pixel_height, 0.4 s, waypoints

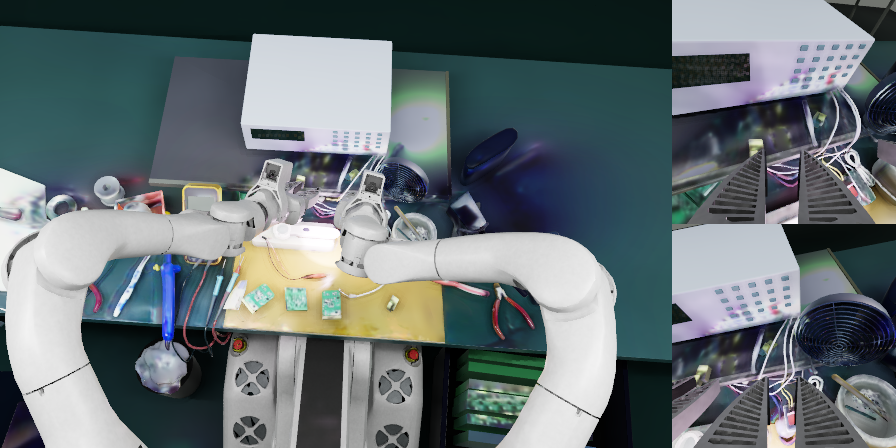R 76 1150 564, 6 78 63, 97 11 -22, 30. L -44 1185 605, 38 72 59, 91 -16 -38, 38. Camera 1316, 2 92 40, 100 -2 0

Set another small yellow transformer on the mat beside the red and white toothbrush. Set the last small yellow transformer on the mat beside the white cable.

R349185163508501500501 L296176136499498498501
